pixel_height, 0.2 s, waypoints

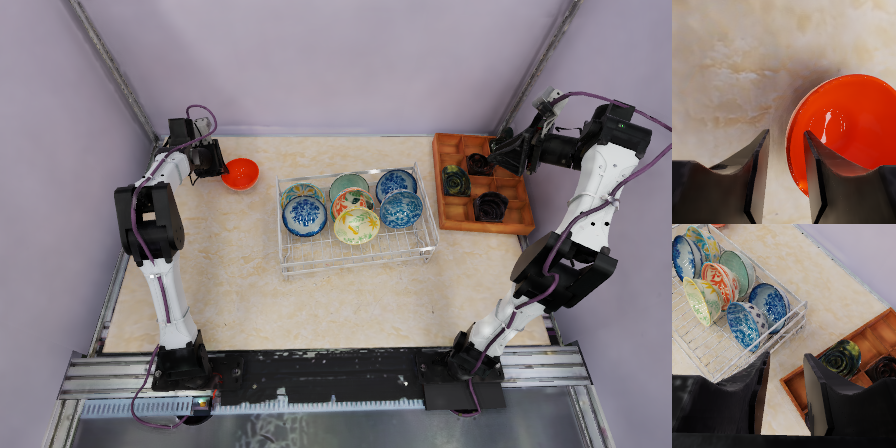R 357 587 530, -76 32 57, 61 2 79, 30. L -330 867 695, 17 74 65, 97 -25 3, 26. Camera 924, 2 86 51, 100 -2 0

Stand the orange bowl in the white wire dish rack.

R497152338500500500501 L221171056499500500501
